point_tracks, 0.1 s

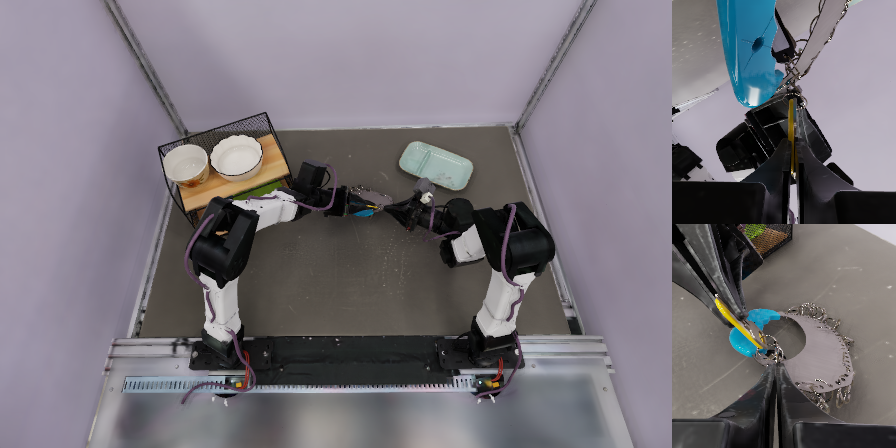R 144 -44 1006, -86 -42 28, 50 -75 42, 2. L 85 -48 993, 84 9 53, 12 -99 -2, 4. Camera 960, -3 -49 -87
0: (429.9, 226.7, 0.972)
1: (387.0, 211.0, 1.001)
2: (390.6, 205.1, 1.010)
10: (329.7, 200.5, 0.929)
11: (368.1, 201.7, 0.992)
12: (367.0, 210.5, 0.993)

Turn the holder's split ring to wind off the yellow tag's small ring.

0: (429.8, 226.7, 0.972)
1: (387.1, 210.8, 1.001)
2: (390.4, 205.4, 1.010)
10: (329.7, 199.6, 0.918)
11: (368.1, 201.9, 0.983)
12: (367.2, 209.4, 0.984)
